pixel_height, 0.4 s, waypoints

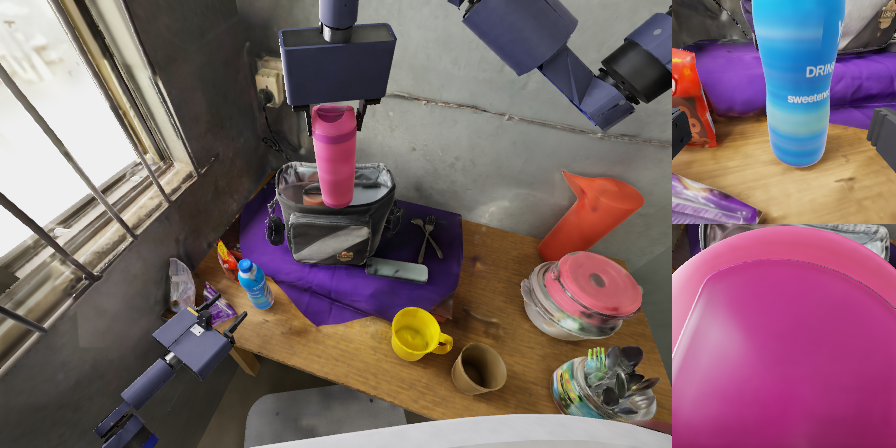R -1 269 458, -3 98 20, 98 -1 18, 79. L -259 679 313, 52 14 84, 85 0 -53, 82. Base. Head -8 50. Camera 769, 0 76 65, 100 -1 0

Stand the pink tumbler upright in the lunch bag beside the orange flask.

R349115484500507500481 L229307090499500501500 E500500
